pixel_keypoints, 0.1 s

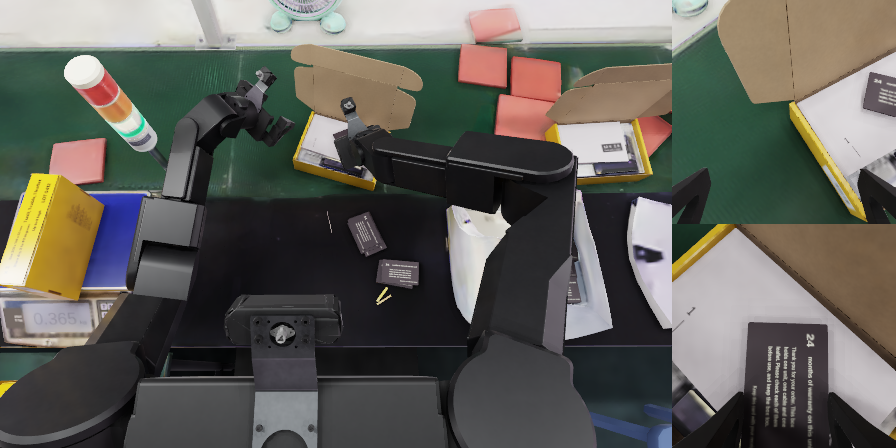R 38 -183 949, -22 -20 95, 91 -39 13, 51. L -133 -251 901, 54 -27 80, 67 71 -21, 92. Camera 892, -1 -34 -94

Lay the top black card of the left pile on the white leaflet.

R530383509503389508527374507 L406333505460351501431307504
